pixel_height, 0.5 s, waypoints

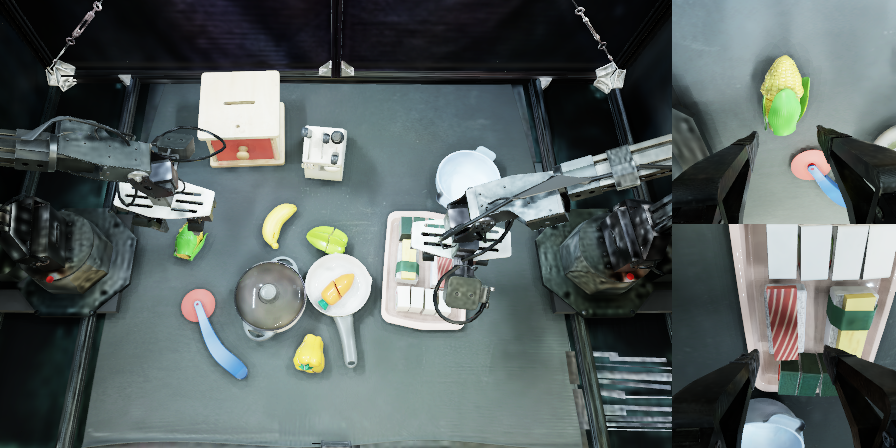R 198 822 293, 1 100 1, -99 1 12, 48. L -262 813 342, 0 100 1, 99 0 -11, 46. Camera 900, 1 92 40, 100 -1 0

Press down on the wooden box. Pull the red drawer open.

R395223135496553517499 L181229086
